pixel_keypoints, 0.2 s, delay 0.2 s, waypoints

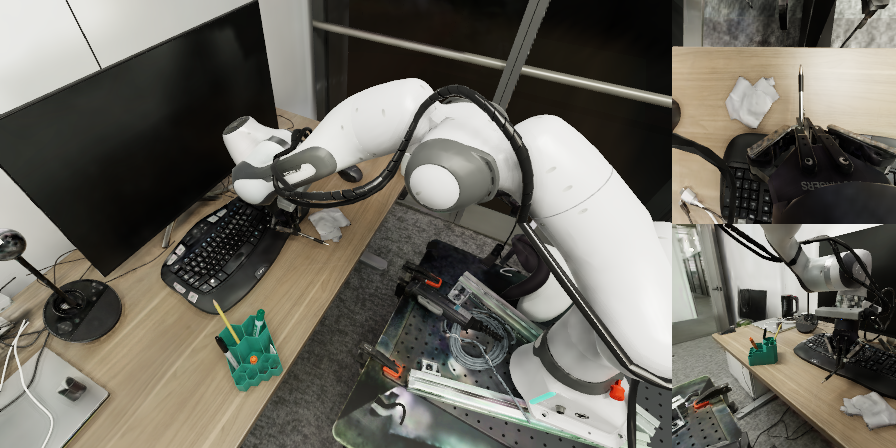R -115 18 993, 30 68 67, -42 73 -54, 11. Camera 837, 0 -65 -76

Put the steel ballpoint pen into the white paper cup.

R454446525474481526470489536
